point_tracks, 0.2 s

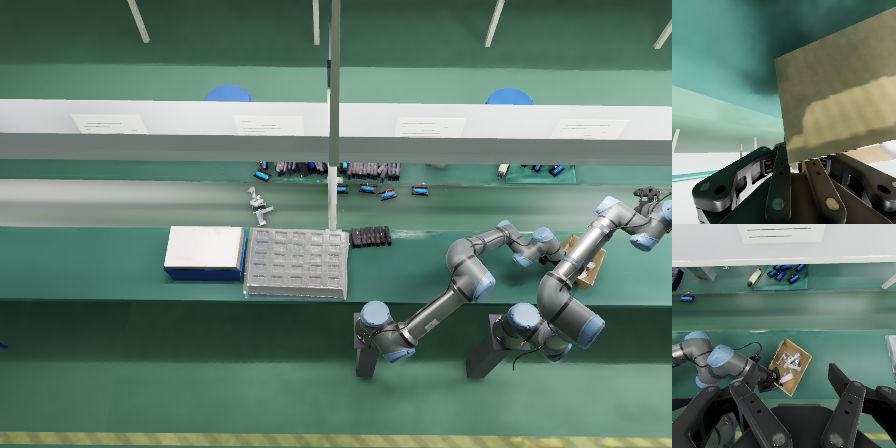R 1127 -31 2071, -1 4 100, 100 2 1, 87. L 1082 256 2395, 63 69 36, 65 -72 23, 7. Camera 2286, 1 -50 -87
0: (642.5, 214.5, 1.951)
1: (610.7, 215.9, 2.070)
2: (638.0, 216.5, 2.072)
10: (562.8, 263.0, 2.352)
11: (577.0, 278.4, 2.398)
12: (573.7, 282.8, 2.392)

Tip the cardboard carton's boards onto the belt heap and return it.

0: (642.5, 214.6, 1.951)
1: (610.8, 215.9, 2.070)
2: (638.1, 216.5, 2.071)
10: (559.4, 259.3, 2.350)
11: (573.5, 274.9, 2.396)
12: (570.2, 279.3, 2.390)
